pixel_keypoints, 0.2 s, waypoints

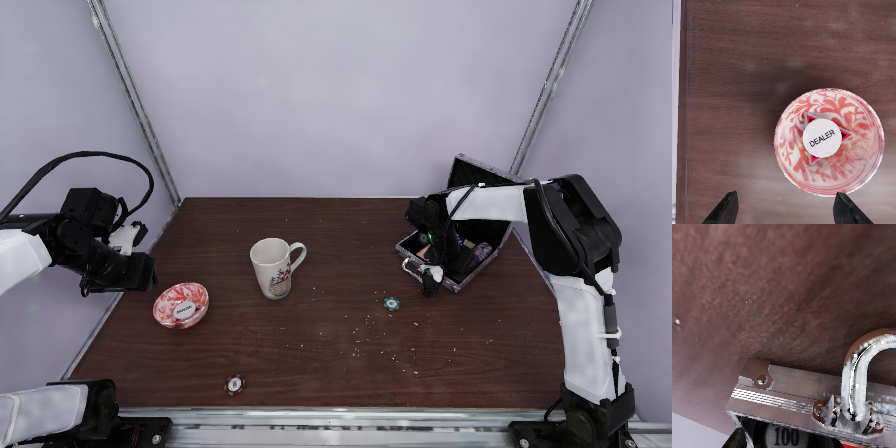R 303 126 807, 41 64 65, -64 -30 71, 45. L -400 121 642, -1 45 89, 100 -2 2, 57. Camera 652, 0 -77 -63

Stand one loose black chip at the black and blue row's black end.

R610527475629577481608563475 L267559499322588500287589500
